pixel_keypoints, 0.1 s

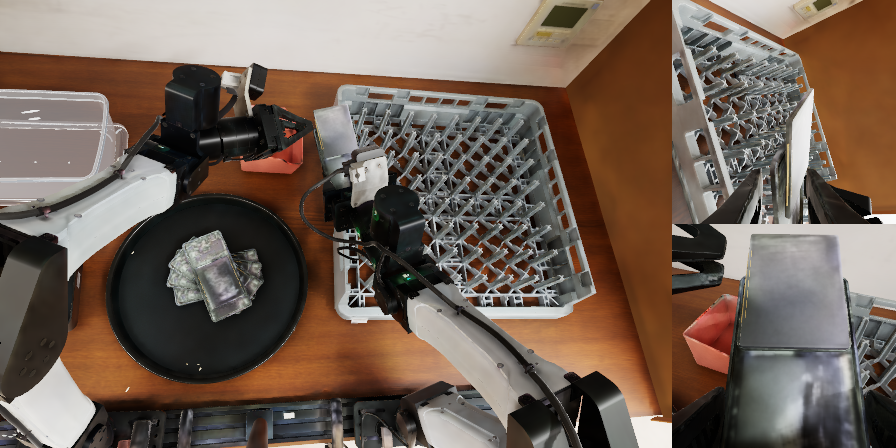R 18 -83 671, -33 -71 63, 95 -25 20, 73. L -56 -154 648, 81 -24 53, 53 -6 -84, 24. Camera 760, 15 -39 -91

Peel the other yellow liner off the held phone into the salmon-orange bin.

R538502500491434503531419497 L397363497475342492461354499
